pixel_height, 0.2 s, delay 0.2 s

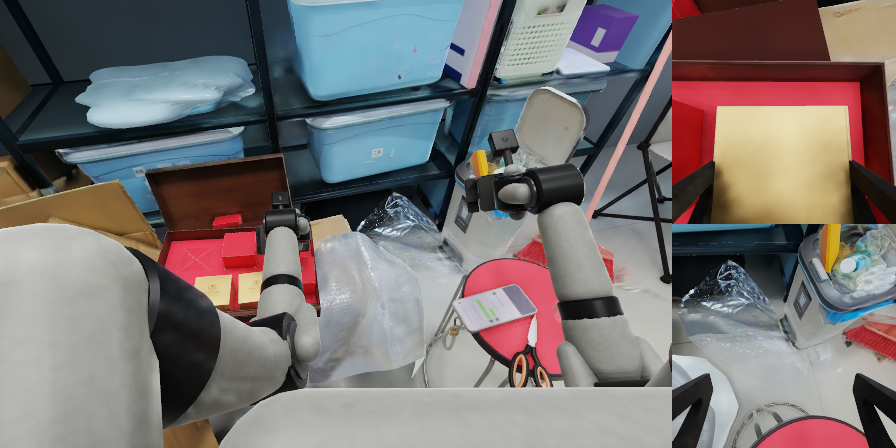R 326 454 537, 11 65 75, 98 -19 2, 89. L -139 645 563, -14 82 55, 99 7 14, 77. Base. Camera 697, 0 72 70, 100 1 0

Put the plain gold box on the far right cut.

R492191243500500500499 L284243046501501501498 B500500500
